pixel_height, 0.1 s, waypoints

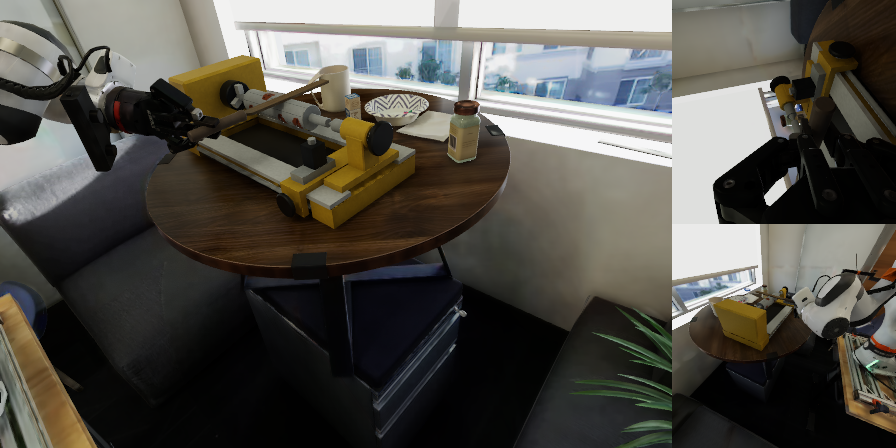R -236 229 595, 95 22 -21, -18 96 20, 20. Camera 370, -7 60 79, 99 11 0

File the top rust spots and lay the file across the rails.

R242119133500498502480
